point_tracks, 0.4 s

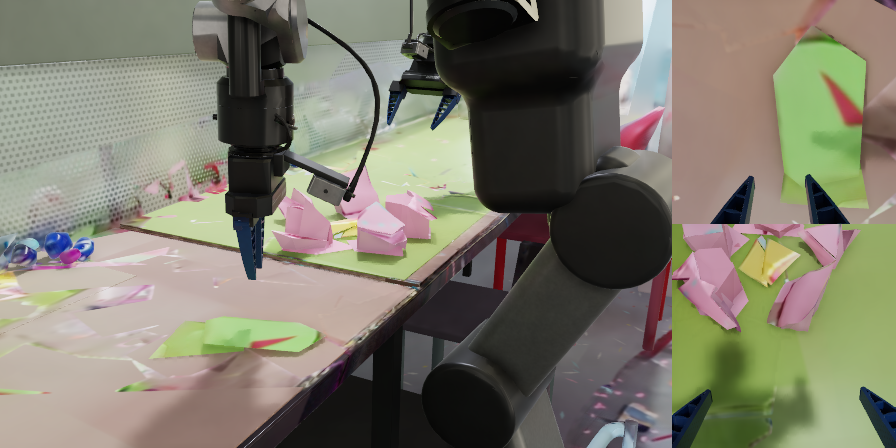R 157 -210 1388, -38 89 -23, -78 -18 60, 101. L -102 49 835, -1 95 30, -9 30 -95, 32. Camera 373, 0 -96 -29
0: (432.6, 73.0, 1.416)
1: (437.7, 124.7, 1.352)
2: (387.9, 119.4, 1.424)
10: (250.6, 169.3, 0.798)
11: (249.3, 271.8, 0.810)
12: (258.0, 256.6, 0.860)

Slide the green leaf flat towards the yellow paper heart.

0: (432.6, 72.8, 1.416)
1: (437.7, 124.6, 1.352)
2: (387.9, 119.3, 1.424)
10: (237.2, 216.1, 0.745)
11: (242.0, 325.3, 0.756)
12: (241.2, 306.5, 0.805)
